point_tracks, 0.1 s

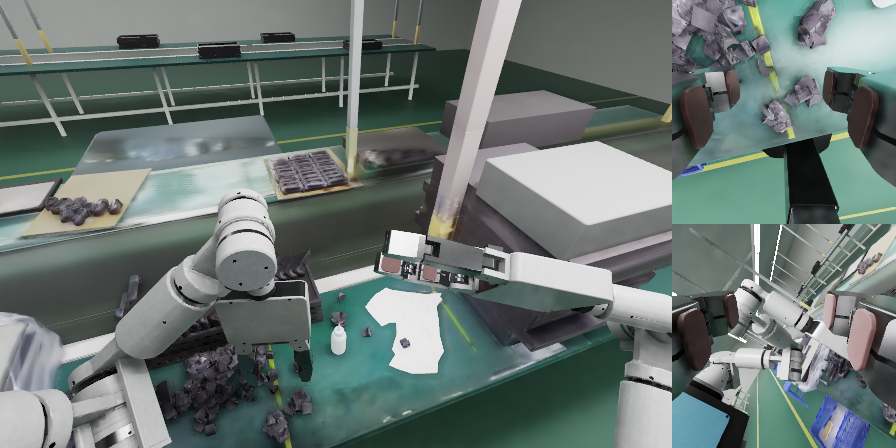R 77 47 492, -98 -20 8, 0 37 93, 101. L -124 335 713, 0 79 61, 100 -2 3, 101. Base. Camera 789, 1 -79 -61
0: (464.6, 271.4, 0.482)
1: (392.1, 242.3, 0.436)
2: (380.9, 264.8, 0.548)
10: (274.0, 344.0, 0.640)
11: (307.6, 373.3, 0.715)
12: (253.1, 375.2, 0.712)
base: (0.000, 0.000, 0.000)

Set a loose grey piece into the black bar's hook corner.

10: (269.5, 347.3, 0.636)
11: (303.1, 374.3, 0.715)
12: (248.0, 380.8, 0.703)
base: (0.000, 0.000, 0.001)
